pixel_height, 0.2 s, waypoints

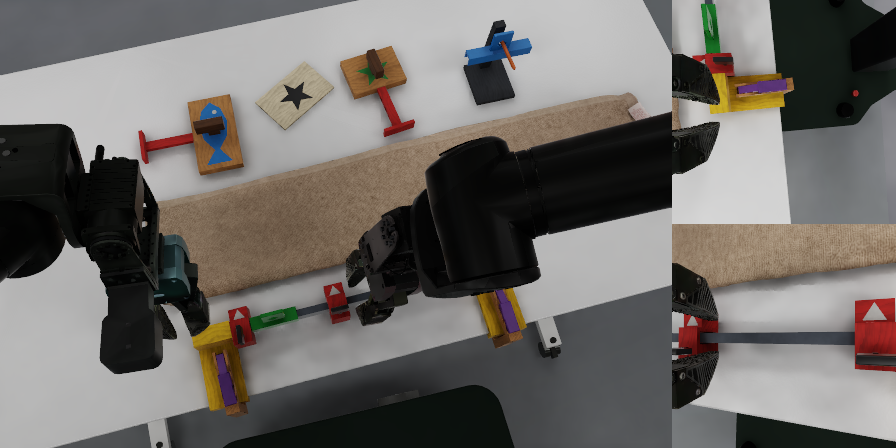R 27 818 191, -27 96 -7, 25 0 -97, 32. L -191 756 135, 3 96 -26, -99 -1 -15, 19. Camera 856, 0 94 34, 100 0 0

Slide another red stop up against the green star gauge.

R349301026500500500499 L182330100500500500501
